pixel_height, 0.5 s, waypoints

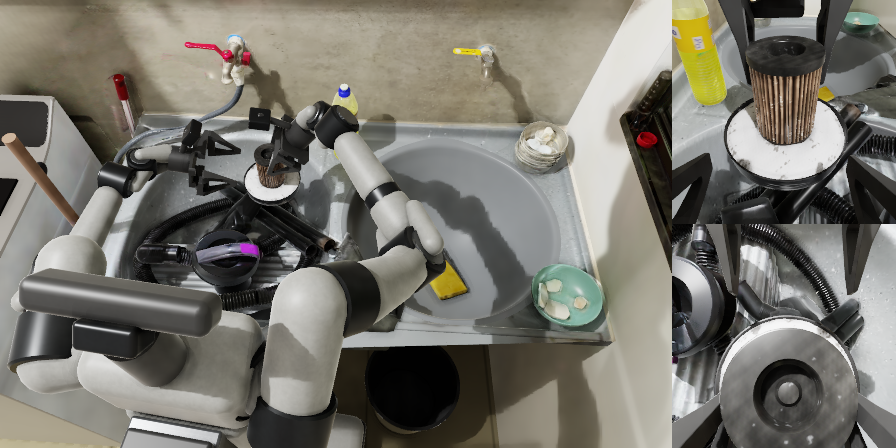R -154 799 687, -63 77 -3, -3 2 100, 59. L -243 817 689, 97 26 2, 2 0 -100, 89. Base. Camera 963, -2 84 55, 100 2 0

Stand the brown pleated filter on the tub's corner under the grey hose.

R273161164500500500481 L266173130499500503499 B500500500
